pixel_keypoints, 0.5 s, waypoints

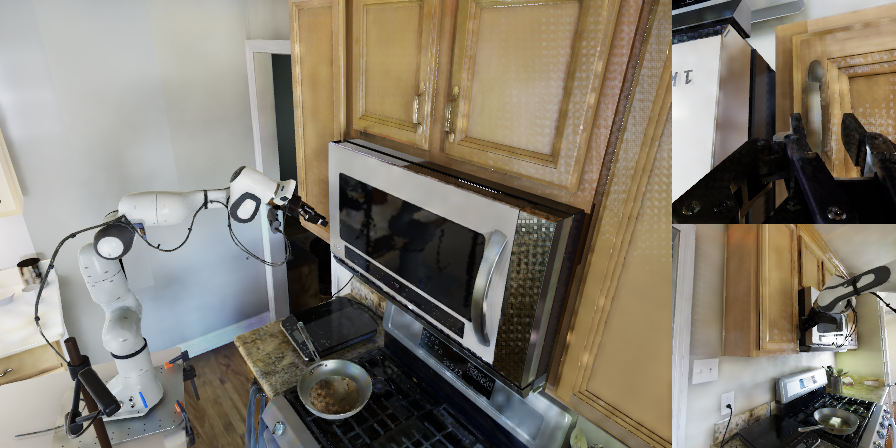R -46 -11 1519, 79 43 43, -26 -40 88, 34. Camera 1243, -1 -91 -41

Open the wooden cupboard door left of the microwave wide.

R469479510498506513494499507
